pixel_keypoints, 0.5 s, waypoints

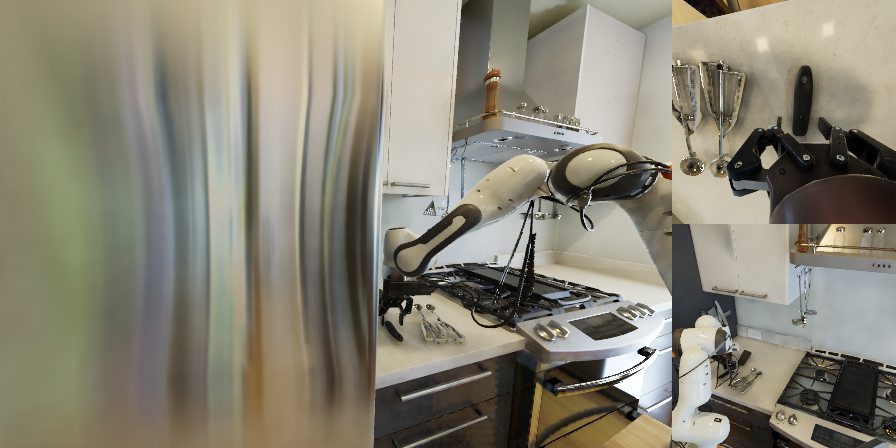R 201 358 756, -4 100 9, -99 -3 -12, 66. Camera 444, 2 -100 -9

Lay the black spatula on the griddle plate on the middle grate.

R556604507564650507545652508
